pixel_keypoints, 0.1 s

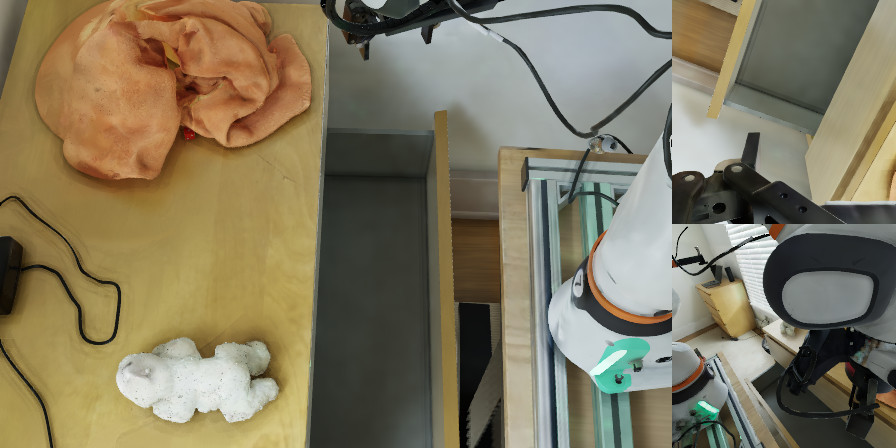R 83 -246 1169, 0 49 87, -95 28 -15, 88. Camera 1033, 0 -48 -88

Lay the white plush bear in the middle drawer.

R571155487602232489527264489
